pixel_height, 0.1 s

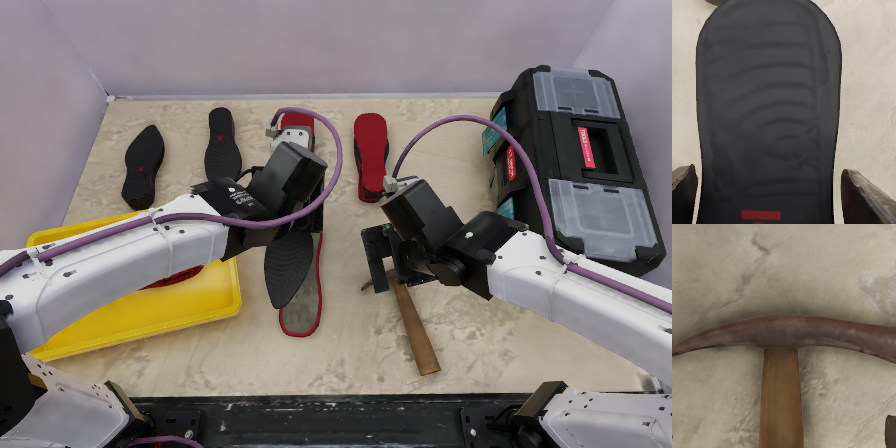R 119 603 246, -12 88 45, 96 0 27, 90. L -72 567 340, 6 72 70, 100 -2 -6, 58. Camera 694, 0 87 49, 100 0 0

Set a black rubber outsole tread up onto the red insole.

R404269091500500500501 L303229095498499503460
